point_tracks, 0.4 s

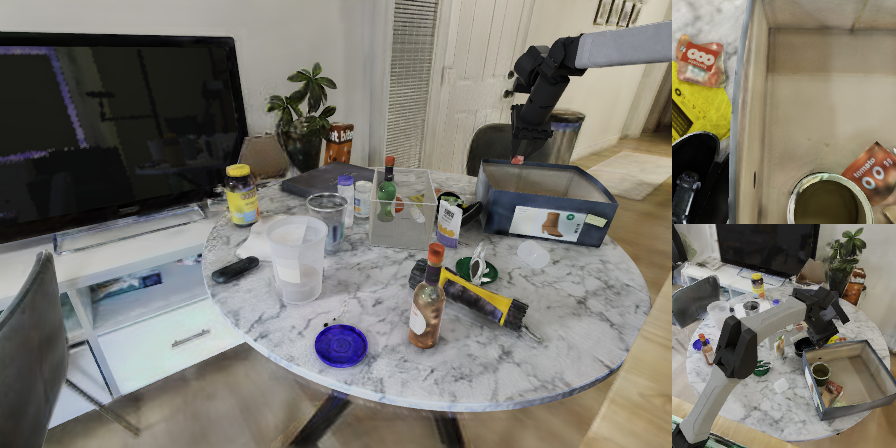R 446 -161 827, 7 51 86, 97 18 -18, 20. Camera 433, 0 -89 -46
0: (539.6, 120.7, 0.724)
1: (509.0, 157.2, 0.830)
2: (526.5, 159.5, 0.823)

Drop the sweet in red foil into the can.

0: (550.2, 138.2, 0.751)
1: (520.5, 174.6, 0.852)
2: (535.3, 176.5, 0.846)
